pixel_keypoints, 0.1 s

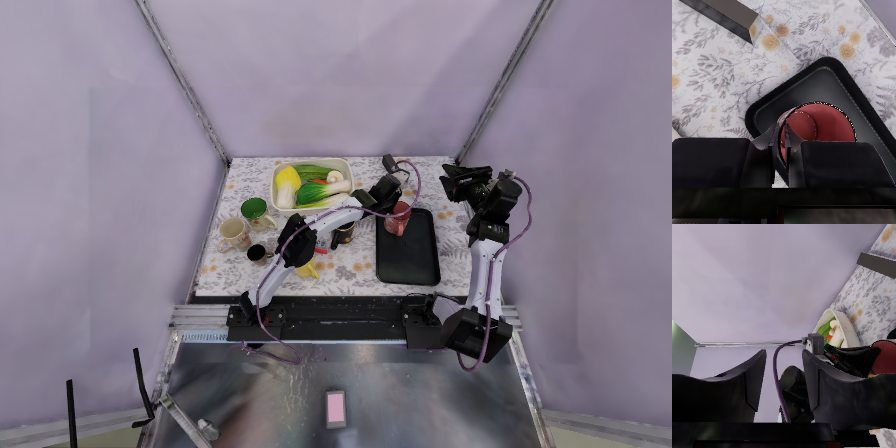R 331 -154 777, -19 -78 59, 17 56 81, 46. L 220 -79 1009, 56 -20 80, 76 50 -41, 8. Camera 972, -1 -51 -86

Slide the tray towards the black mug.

R630467500612413505609434496 L542482514557475515553472510
